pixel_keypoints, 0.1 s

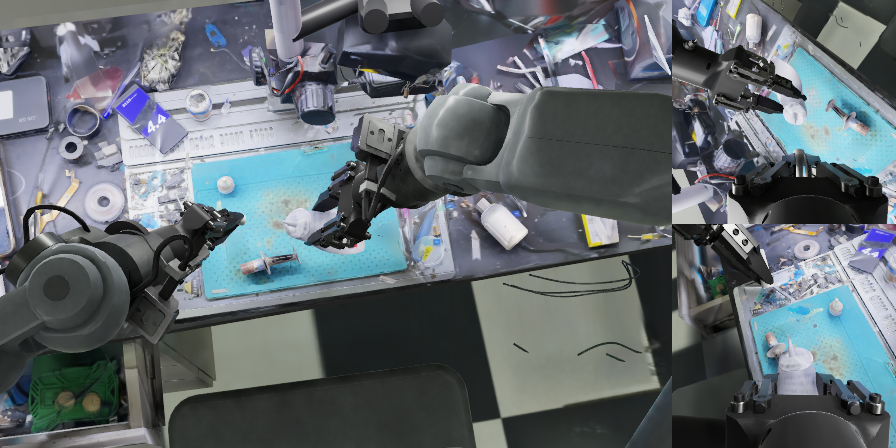R -27 3 1154, -51 29 81, 15 -90 42, 41. L -115 -4 1085, 44 -23 87, -50 73 45, 12. Camera 1209, 0 -25 -97

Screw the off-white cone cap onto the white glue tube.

R527456497471520500473497486 L347543501401508499411491503
